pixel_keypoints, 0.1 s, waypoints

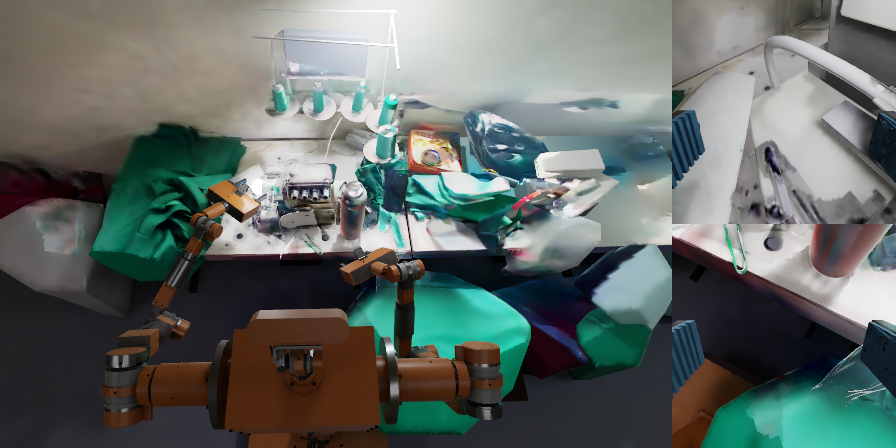R 66 124 1315, -29 -3 96, 87 -42 25, 87. L -303 -126 1451, 44 -41 80, 81 57 -15, 88. Camera 1336, 2 -50 -87

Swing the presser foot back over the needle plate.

R533562500505567499534544501 L397466500429460501408438500
